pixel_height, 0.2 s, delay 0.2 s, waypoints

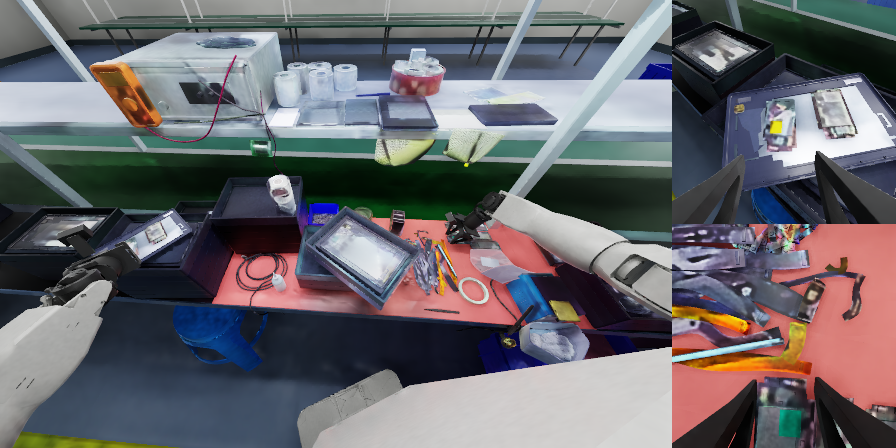R 470 736 516, -42 91 -6, -1 6 100, 45. L -591 483 288, -58 49 65, 77 6 63, 57. Base. Head -18 50. Camera 788, -1 78 63, 100 1 0

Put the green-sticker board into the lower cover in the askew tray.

R451237053500500500486 L115256306499499500501 B500500500
